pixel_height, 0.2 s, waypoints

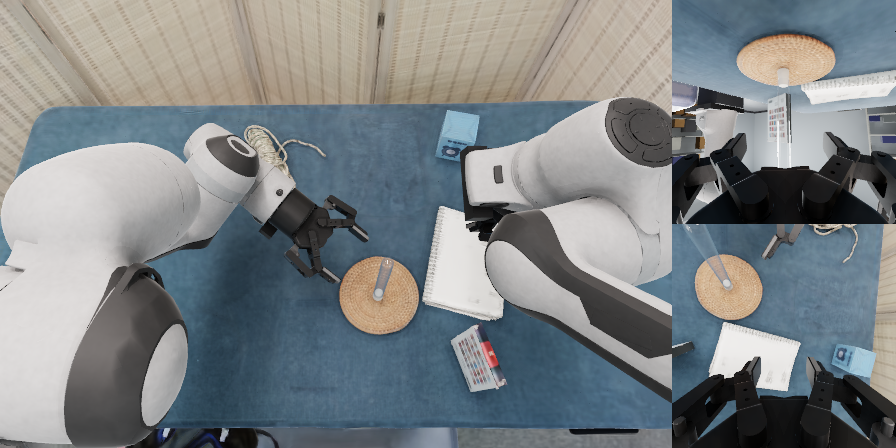R 212 635 304, -15 96 24, -3 -25 97, 52. L 17 743 255, 77 37 -52, 55 0 83, 85. Camera 867, -1 92 40, 100 1 0

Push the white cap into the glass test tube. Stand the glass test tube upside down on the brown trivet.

R474206232500500500501 L350258121500501500499
